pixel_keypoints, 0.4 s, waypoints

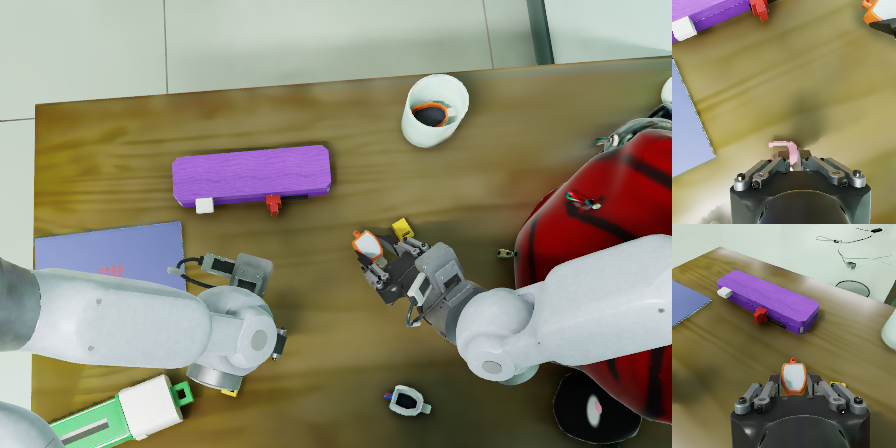R 45 31 1229, -46 -33 82, 76 -62 18, 33. L -106 157 1220, 4 15 99, 96 26 -8, 11. Camera 1229, 0 -28 -96

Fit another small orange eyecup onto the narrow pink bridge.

R576583498524541500535527495 L413665500431672500418666500
